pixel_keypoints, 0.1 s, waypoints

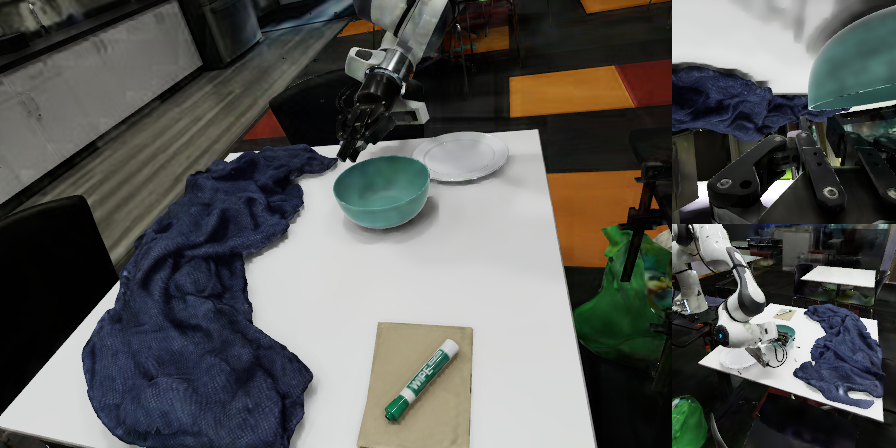R 23 -129 797, -43 86 -27, 71 13 -69, 22. Camera 465, -22 -78 -59

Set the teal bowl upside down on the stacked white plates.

R537323500504397497518398502
